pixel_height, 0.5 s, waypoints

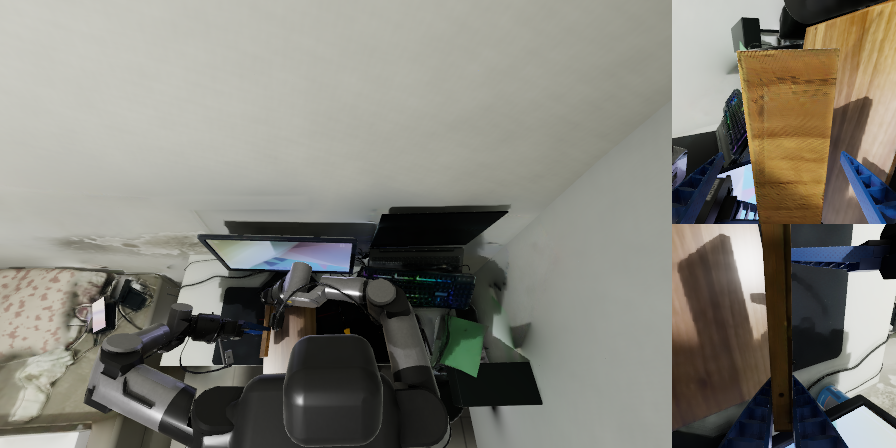R -250 1085 264, -46 89 1, -89 -46 1, 13. L -266 1079 158, 89 46 -2, -46 89 2, 100. Camera 1239, 0 87 49, 100 0 0

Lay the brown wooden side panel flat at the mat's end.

R268301161500500500487 L262330157500499502501
